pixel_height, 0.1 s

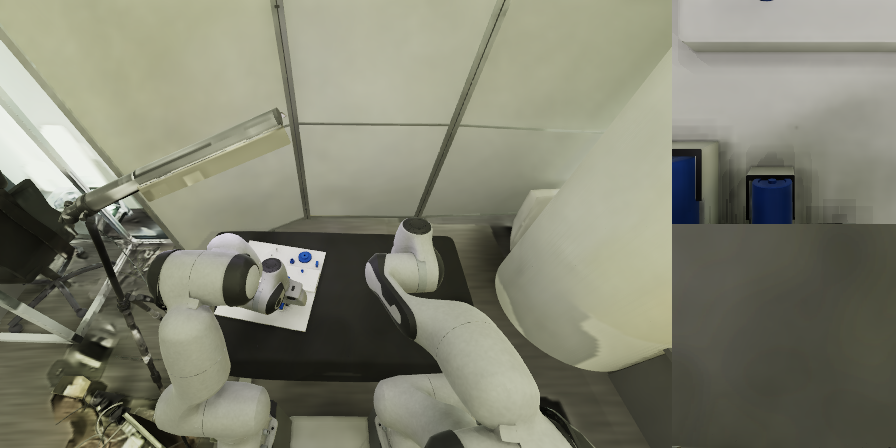R 196 809 458, 0 100 1, 100 0 5, 78. L -218 1088 522, 0 100 0, 98 0 -19, 24. Camera 1116, 0 75 66, 100 0 0

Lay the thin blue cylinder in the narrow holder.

R398282307500500500501 L283302034500500500505
